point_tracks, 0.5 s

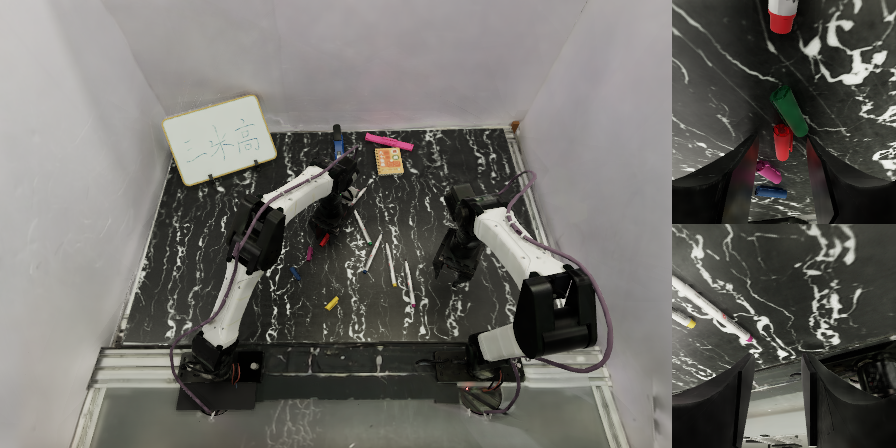R 272 128 925, 4 52 86, 87 41 -28, 38. L -27 36 1075, 3 51 86, 87 41 -27, 38. Camera 954, -3 -51 -86
0: (459.8, 254.3, 0.822)
1: (436.6, 271.1, 0.933)
2: (459.4, 281.8, 0.917)
10: (324.2, 213.9, 0.972)
11: (335.3, 240.9, 1.067)
12: (317.7, 232.4, 1.083)

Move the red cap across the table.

10: (324.4, 214.1, 0.972)
11: (329.9, 238.4, 1.072)
12: (323.8, 235.5, 1.077)
